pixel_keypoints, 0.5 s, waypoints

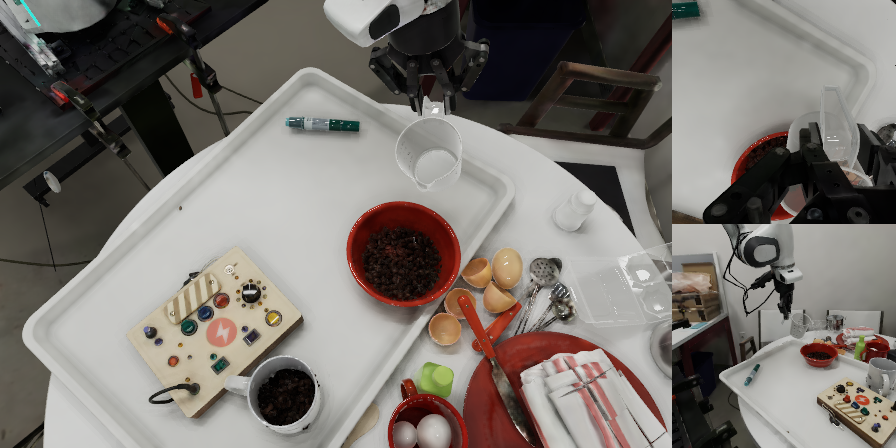R 124 -151 576, 28 44 85, 94 6 -34, 27. Camera 659, -1 -46 -89

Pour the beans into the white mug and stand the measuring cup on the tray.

R615212641600334593614333616
